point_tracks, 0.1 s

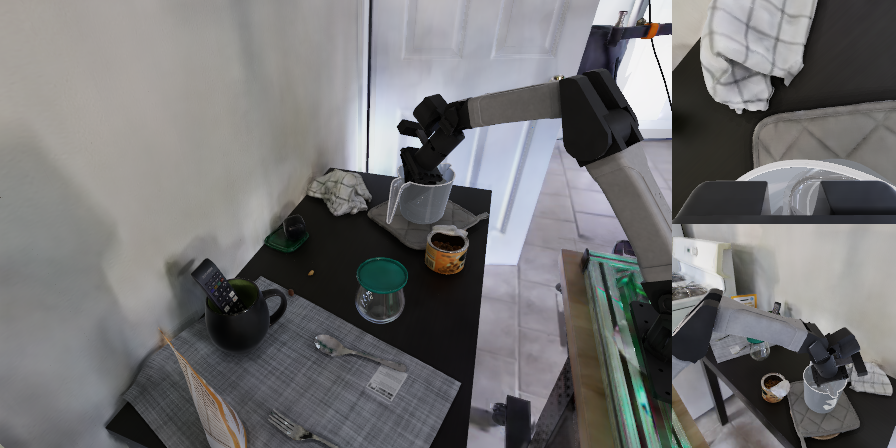R 177 -59 930, -47 55 69, 84 2 55, 5. Camera 558, -3 -82 -57
0: (440.9, 167.8, 0.847)
1: (404.7, 199.6, 0.923)
2: (412.3, 200.1, 0.937)

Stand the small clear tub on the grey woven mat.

0: (442.1, 162.2, 0.838)
1: (406.2, 194.7, 0.916)
2: (412.4, 195.2, 0.927)
